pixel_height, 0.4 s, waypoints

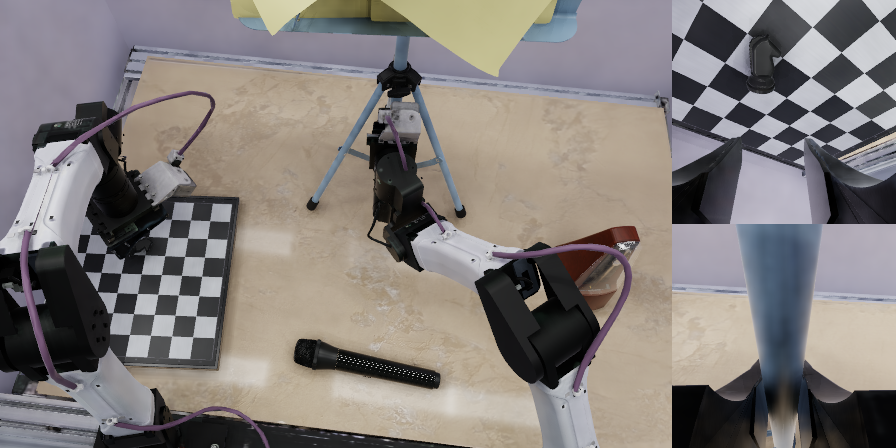R 100 787 535, 7 5 100, 100 -3 -6, 17. L -355 816 336, -3 100 -4, 61 -1 -79, 45. Camera 918, 0 91 41, 100 0 0

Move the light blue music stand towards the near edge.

R390130122499499502483 L117239102500500500499
